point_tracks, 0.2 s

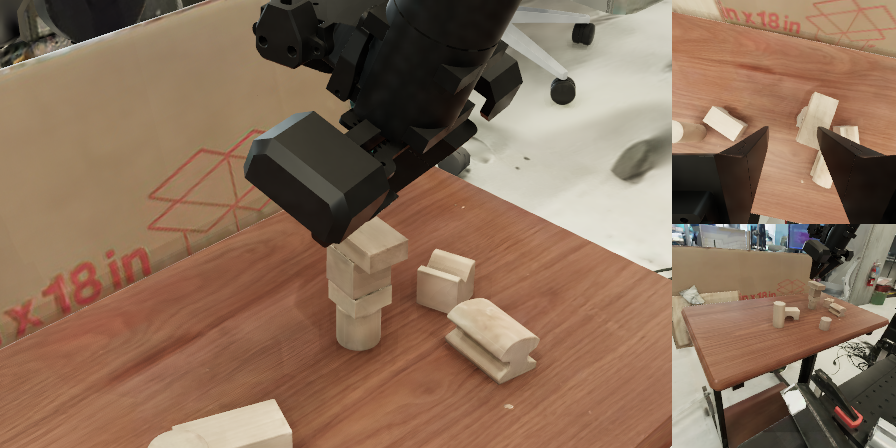R 9 -8 635, -32 65 69, 57 -45 69, 45. Camera 457, 0 -84 -54
0: (431.2, 51.2, 0.552)
1: (319.5, 235.8, 0.613)
2: (382.6, 185.8, 0.657)

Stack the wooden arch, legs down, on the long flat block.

0: (423.0, 62.9, 0.545)
1: (316.8, 266.3, 0.593)
2: (352.0, 204.5, 0.644)
